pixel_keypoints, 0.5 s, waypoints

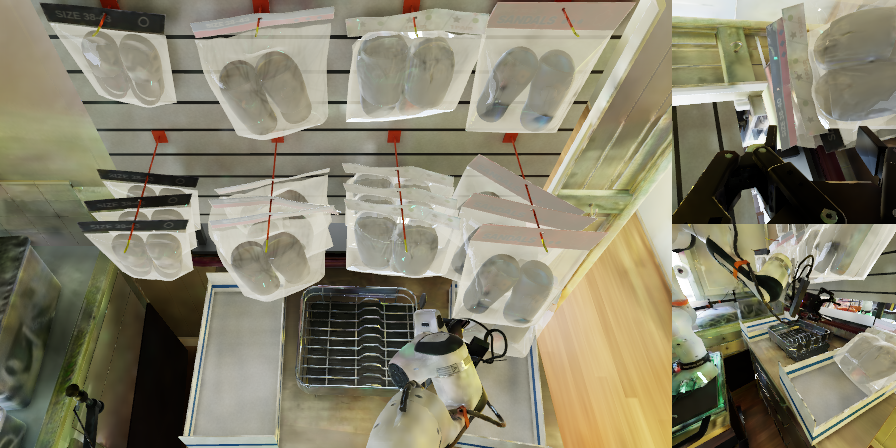R 360 234 1329, 67 -29 69, -27 76 59, 65. Camera 1504, 0 -59 -80

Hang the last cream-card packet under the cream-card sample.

R614657500644609498629643502
